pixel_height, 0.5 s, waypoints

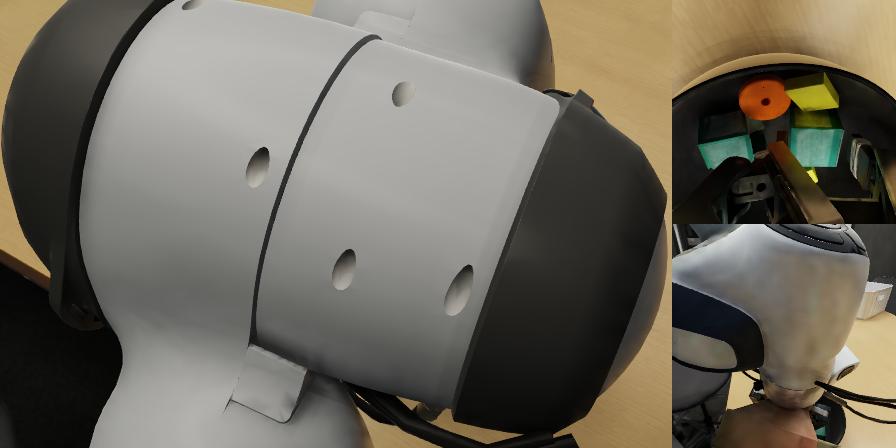R 82 813 555, -27 95 16, -84 -15 -51, 49. Camera 856, 0 77 64, 100 0 0

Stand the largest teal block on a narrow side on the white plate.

R414321037500498499499
